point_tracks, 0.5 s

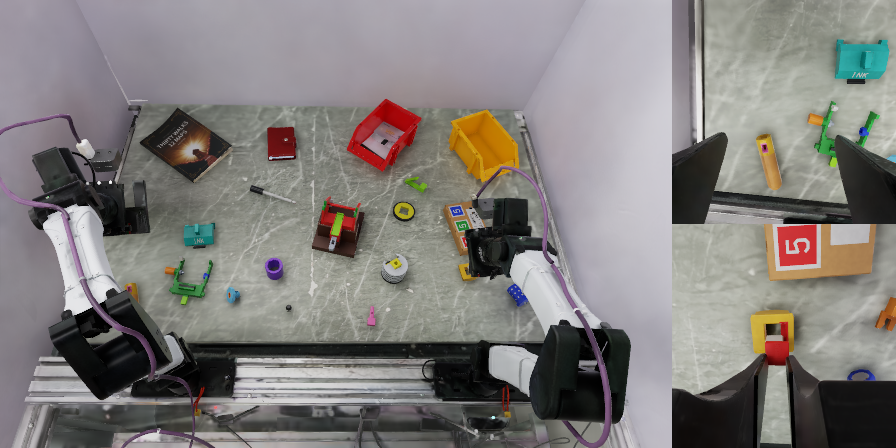R 315 97 1002, -6 5 100, 99 -13 6, 18. L -429 3 899, -9 -6 99, 99 -7 8, 90. Camera 953, 3 -52 -85
0: (498.4, 269.8, 0.882)
1: (467.8, 268.0, 1.001)
2: (484.0, 265.8, 1.003)
10: (96.6, 229.7, 0.780)
11: (151.1, 223.5, 0.904)
12: (94.8, 227.6, 0.894)

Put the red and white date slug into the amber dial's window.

0: (497.4, 269.4, 0.887)
1: (470.2, 265.8, 1.006)
2: (478.7, 264.6, 1.007)
10: (96.6, 229.8, 0.780)
11: (151.2, 223.5, 0.904)
12: (94.6, 227.6, 0.894)
